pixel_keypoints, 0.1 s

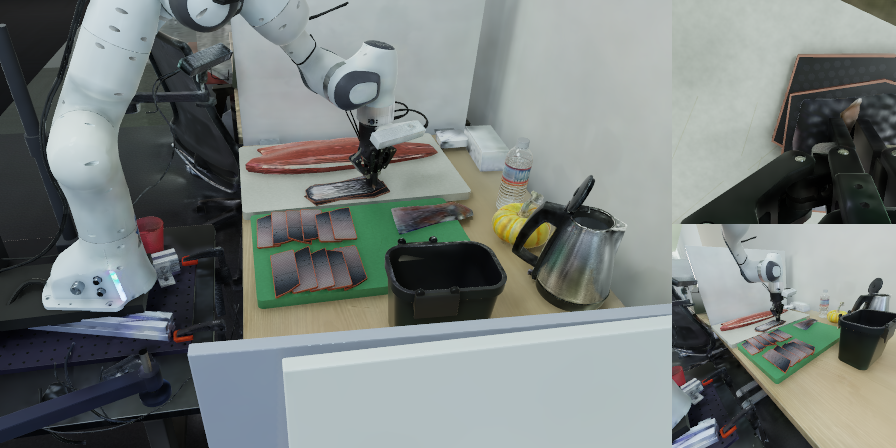R 91 -111 1370, -1 82 57, -85 30 -44, 10. Camera 741, 0 -82 -57

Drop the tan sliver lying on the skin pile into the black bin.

R538372500538434498533437502
